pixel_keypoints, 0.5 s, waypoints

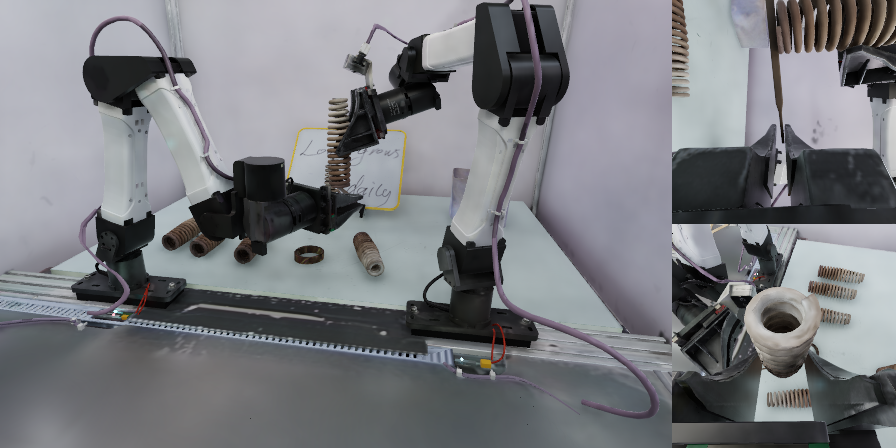R 6 -151 782, -95 32 2, -9 -30 95, 47. L 30 -41 715, 60 -28 75, 2 -93 -37, 5. Camera 403, 0 -93 -36

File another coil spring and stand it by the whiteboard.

R562350504503381532502379477 L466498465517462464517478461
